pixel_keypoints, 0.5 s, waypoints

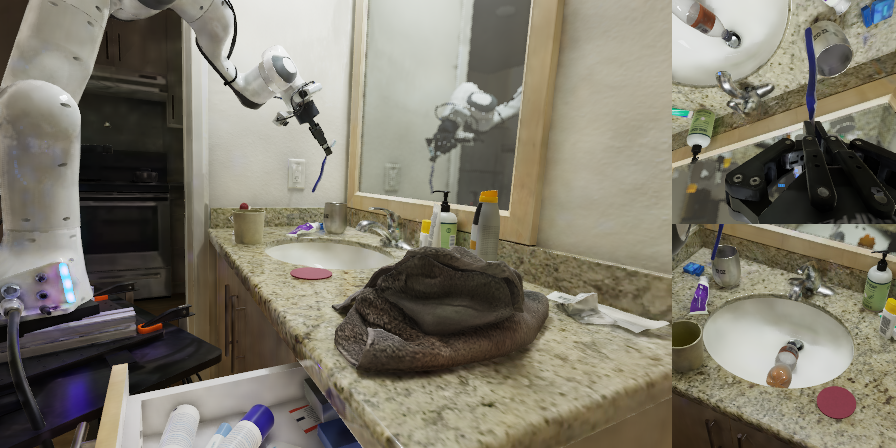R -26 -237 1194, 49 84 24, -5 -25 97, 7. Camera 216, 4 -99 -14

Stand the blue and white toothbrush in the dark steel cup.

R486354542506399547506399538
